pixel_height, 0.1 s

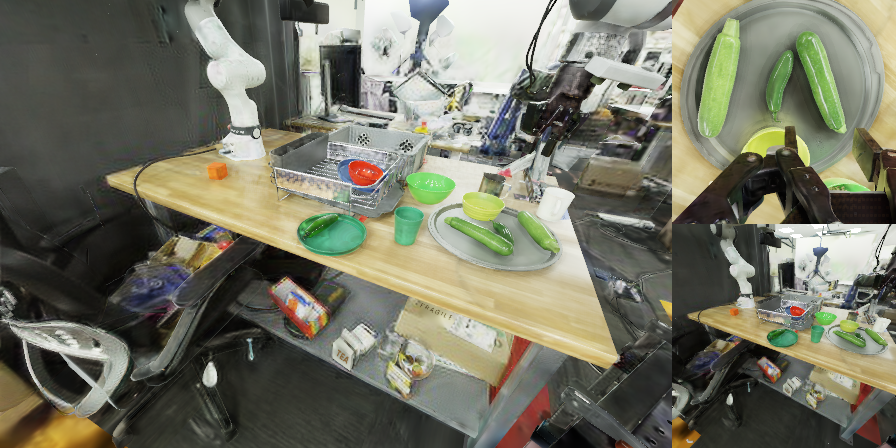R 463 193 626, -15 99 -6, -98 -16 -15, 46. Camera 443, 1 54 84, 100 -2 0

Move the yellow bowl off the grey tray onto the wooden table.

R531153229501500504495
